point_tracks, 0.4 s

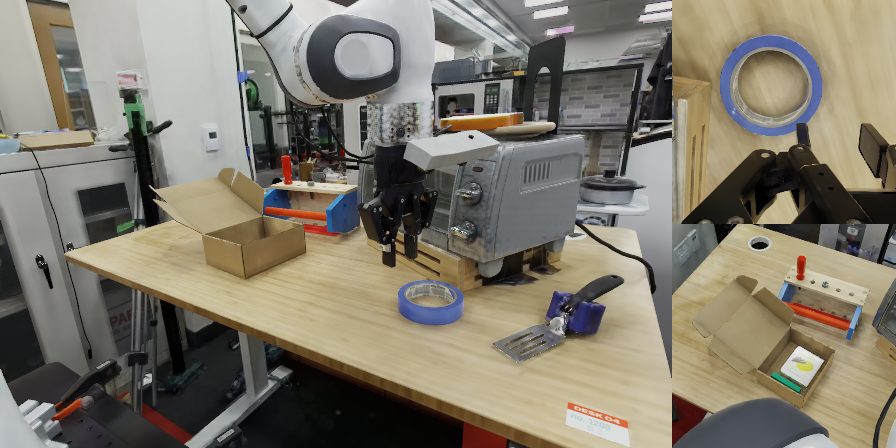R 96 46 559, 5 95 31, -81 22 -55, 38. Camera 320, -6 -95 -30
0: (400.4, 175.5, 0.522)
1: (413.6, 249.7, 0.575)
2: (386.2, 259.9, 0.543)

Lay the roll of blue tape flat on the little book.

0: (410.6, 197.7, 0.522)
1: (423.3, 270.3, 0.573)
2: (396.4, 281.5, 0.542)
